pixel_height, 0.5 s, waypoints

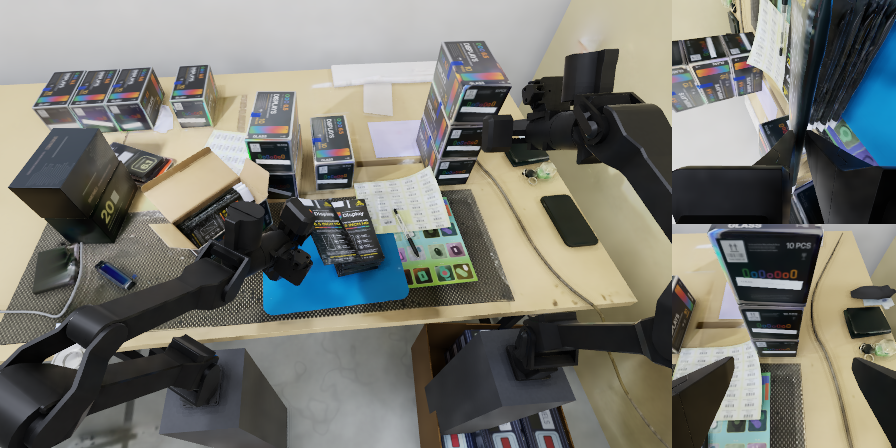R 341 450 535, -7 66 75, 100 2 8, 86. L -57 602 417, 60 43 67, -42 89 -19, 6. Camera 719, 0 81 58, 100 0 0

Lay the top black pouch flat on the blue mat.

R514134269500500500500 L285243119497488508494
